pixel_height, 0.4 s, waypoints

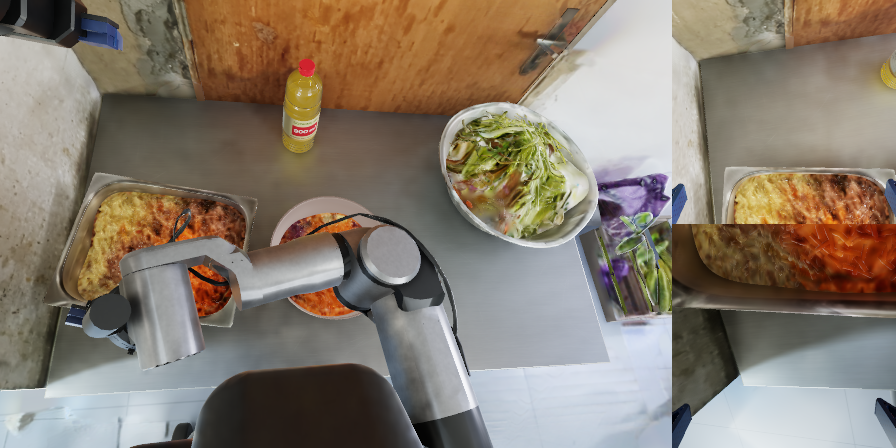R -240 691 68, -44 90 0, 89 44 -16, 100. L -255 383 370, 3 82 56, 100 1 -7, 101. Camera 876, 15 92 37, 99 -16 0

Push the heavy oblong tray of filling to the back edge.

R126332169500500500501
